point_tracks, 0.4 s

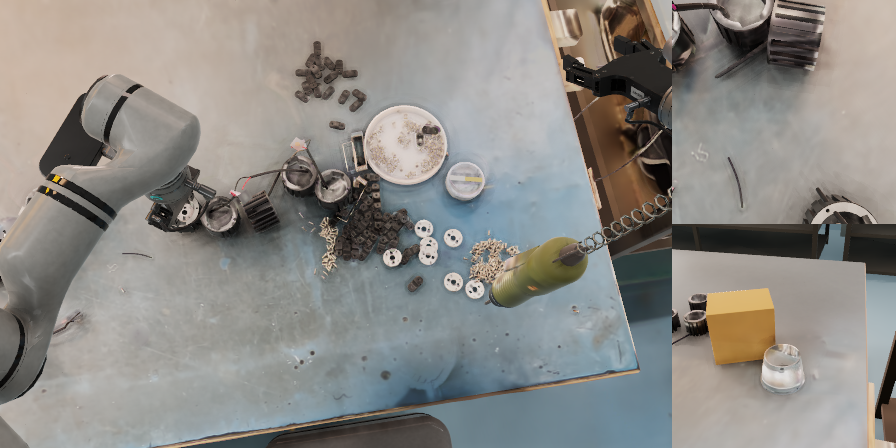R 313 -199 740, -30 -55 78, 93 -36 10, 64. L -207 -23 821, -13 19 97, 42 -88 23, 34. Camera 845, 0 -25 -97
0: (671.3, 95.7, 0.646)
1: (567.4, 68.4, 0.736)
2: (630.2, 44.4, 0.744)
10: (167.1, 183.5, 0.705)
11: (189.1, 188.8, 0.828)
12: (169.3, 224.6, 0.815)

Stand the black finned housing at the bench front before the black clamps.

10: (165.9, 183.4, 0.706)
11: (193.4, 179.2, 0.832)
12: (162.9, 234.7, 0.813)
